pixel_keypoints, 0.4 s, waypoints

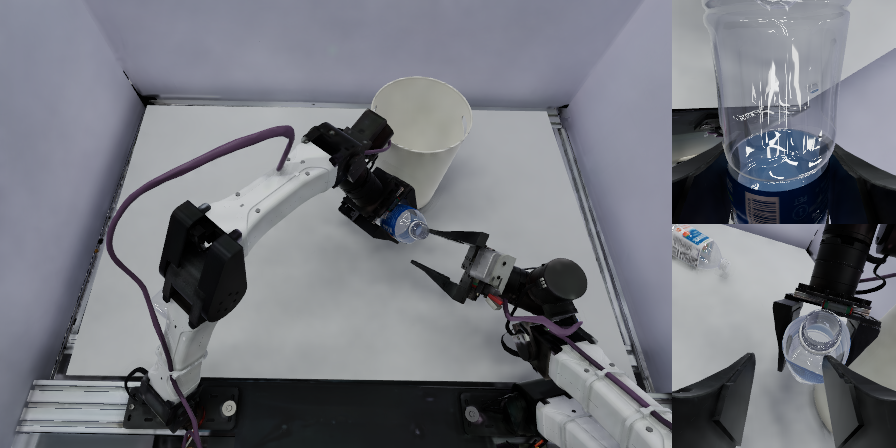R 149 41 646, -91 -39 14, 38 -92 -3, 55. L 125 2 732, 52 45 72, 65 -76 1, 56. Camera 799, 1 -47 -88

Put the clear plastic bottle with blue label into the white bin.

R658567477580547476600487470 L538455499572493498560513499
